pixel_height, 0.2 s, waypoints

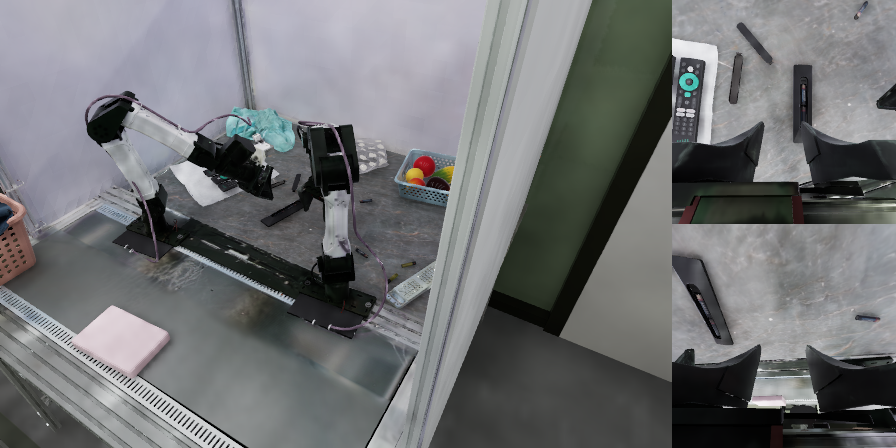R -57 816 1054, 6 99 11, 77 3 -64, 69. L -230 821 1160, 57 64 52, 70 -6 -71, 62. Camera 902, 0 64 77, 100 0 0

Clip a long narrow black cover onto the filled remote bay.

R332216090502493494501 L264188083487509516498
